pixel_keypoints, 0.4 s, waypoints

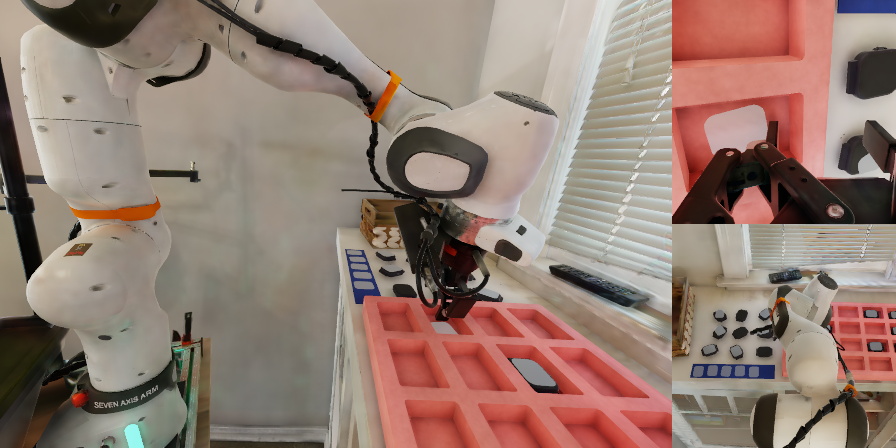R 185 141 496, -7 79 60, 2 -60 80, 69. Camera 286, 7 -96 -26

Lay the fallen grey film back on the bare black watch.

R627518465608617488598571458
